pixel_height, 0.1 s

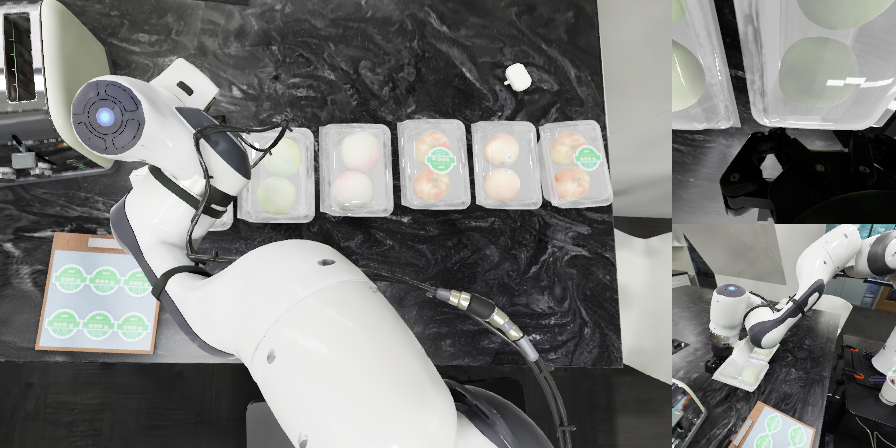R -192 659 260, -4 94 34, -100 0 -10, 68. Camera 700, 11 99 13, 99 -11 0

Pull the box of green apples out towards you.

R197157046500503499501
